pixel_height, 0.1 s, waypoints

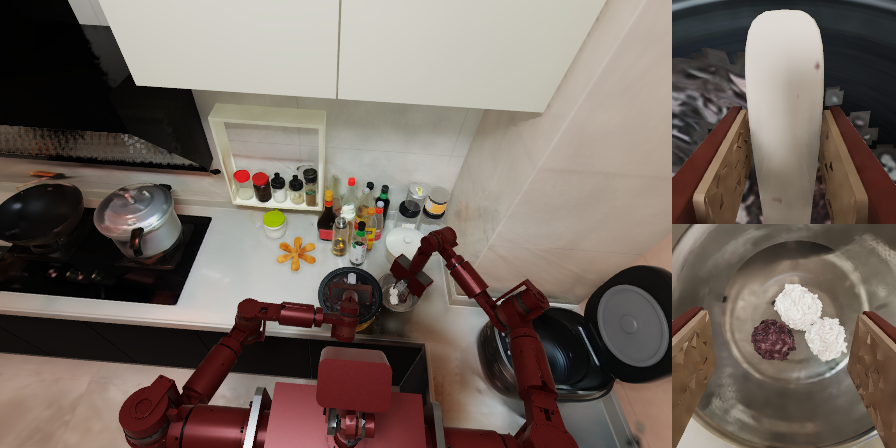R 278 1099 604, -12 99 -3, -67 -6 74, 47. L 92 1105 629, 9 72 69, 99 -2 -11, 24. Camera 1224, 2 77 64, 100 -3 0

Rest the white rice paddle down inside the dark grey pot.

R402291124499500500499 L351285111500499500476
